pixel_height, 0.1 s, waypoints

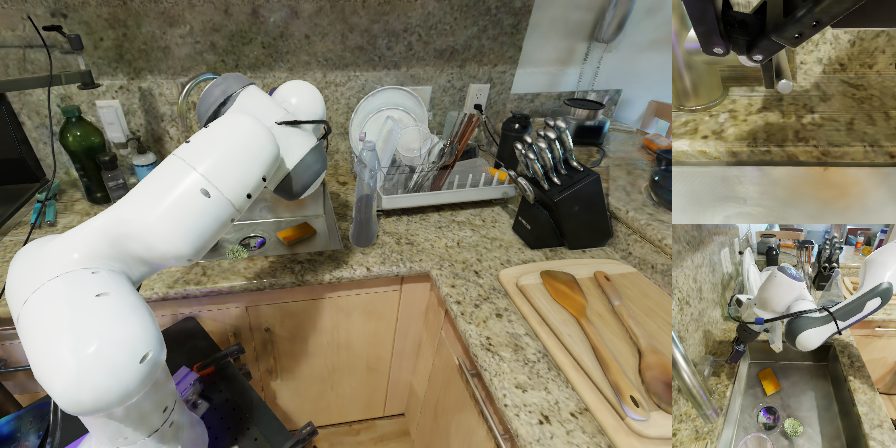R -170 530 1124, -11 82 56, 98 1 17, 88. Camera 739, 0 57 82, 100 0 0

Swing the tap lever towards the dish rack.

R289165209500501499501
